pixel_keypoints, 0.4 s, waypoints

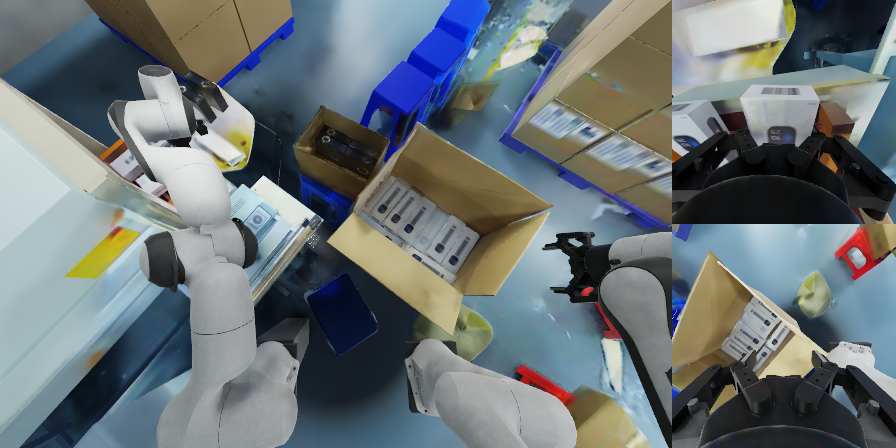R 506 104 565, -3 24 97, 0 97 -24, 85. L -543 -230 878, -27 47 84, 69 70 -17, 74. Camera 912, 3 -26 -97

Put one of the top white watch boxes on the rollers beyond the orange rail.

L344369506358414510349400501
